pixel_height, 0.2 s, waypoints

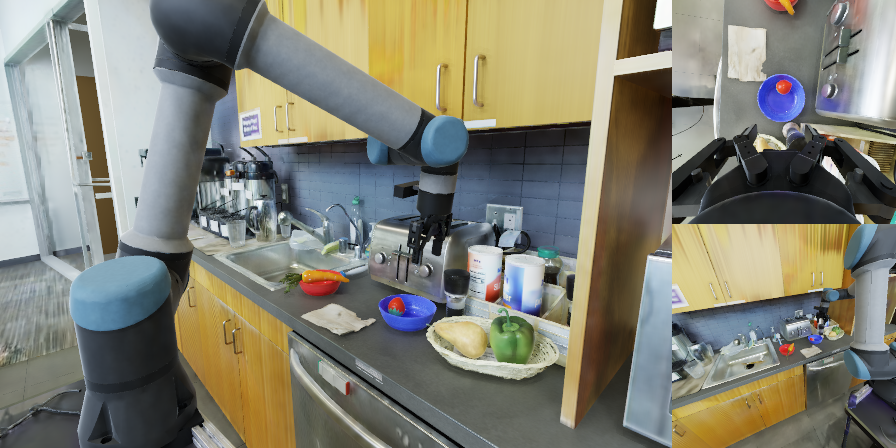R 202 230 773, -7 99 15, 72 -5 70, 75. Camera 416, 0 19 98, 100 2 0

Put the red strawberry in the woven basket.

R404251181505521511501
